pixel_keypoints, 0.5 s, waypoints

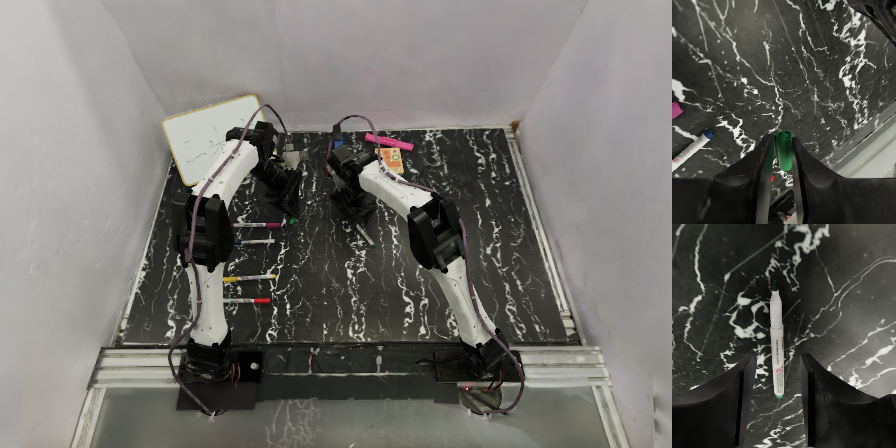R 62 -8 1080, -6 38 92, 83 -49 26, 36. L -109 -33 1008, 54 48 69, 77 5 -64, 13. Camera 954, -3 -51 -86

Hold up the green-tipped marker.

R526473513515506512528495510 L429444500462482504457481496
